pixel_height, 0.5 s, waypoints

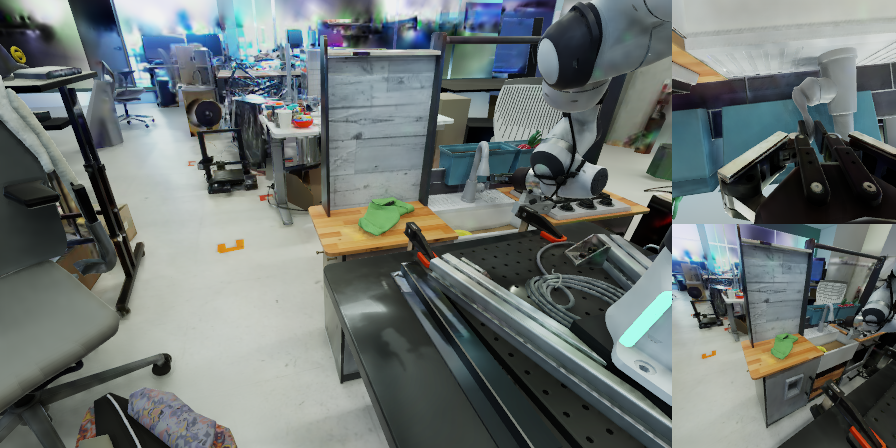R 526 408 1054, -32 32 90, -95 -12 -29, 11. Camera 497, 0 49 87, 100 0 0

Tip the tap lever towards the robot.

R494181082503502499489
